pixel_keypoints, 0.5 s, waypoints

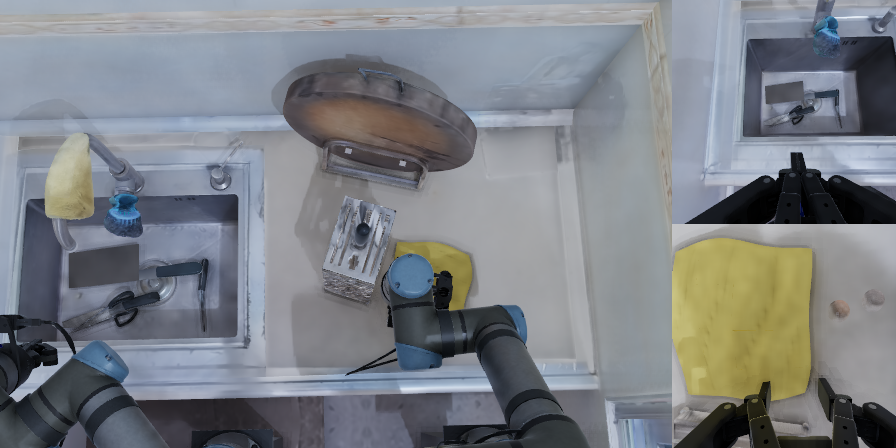R 123 155 1585, 1 24 97, -16 96 -24, 54. L -528 215 1356, -1 -11 99, 100 -2 0, 0. Camera 1594, 0 -24 -97

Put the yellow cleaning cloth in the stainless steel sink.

R564598499560604495559619503 L175711500209681500197682500
